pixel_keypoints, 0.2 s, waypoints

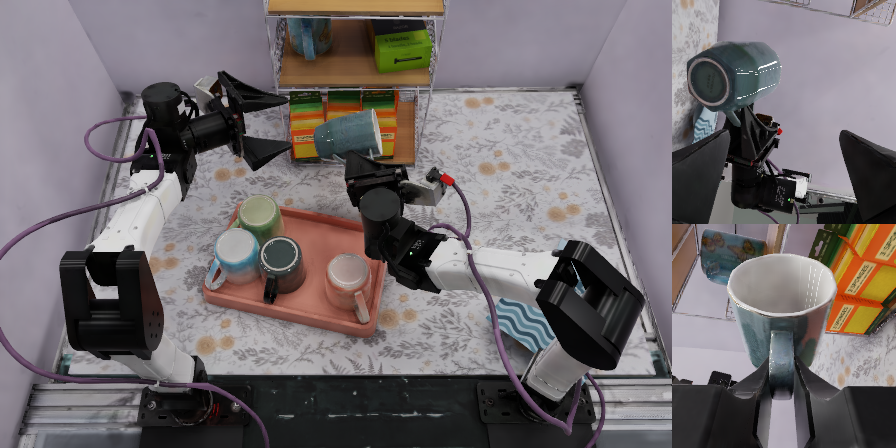R 36 -114 901, -1 -83 55, 26 53 81, 13. L -93 -170 868, 86 -37 35, 2 -66 -75, 90. Camera 975, -3 -50 -86

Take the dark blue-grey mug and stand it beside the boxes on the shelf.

R518473480516378477520389467 L359385503424310509426385512
